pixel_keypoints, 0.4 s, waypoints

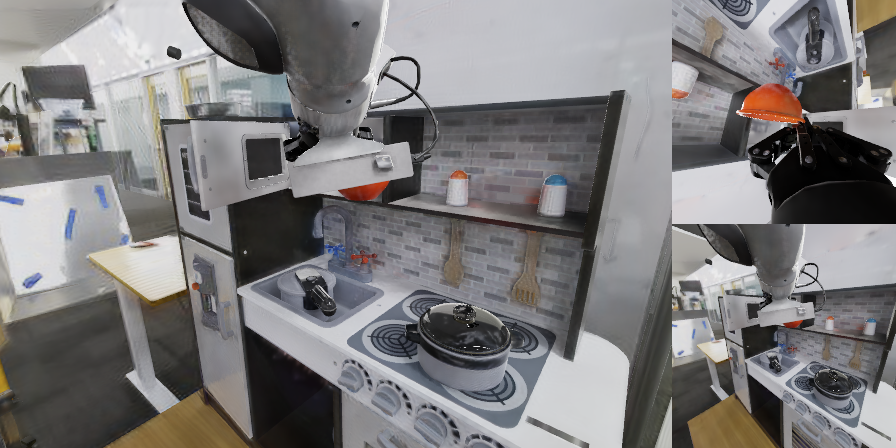R -12 -94 536, -3 24 97, -98 18 -8, 6. Camera 405, -2 -96 -27

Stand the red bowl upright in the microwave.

R441357672457405637447408639
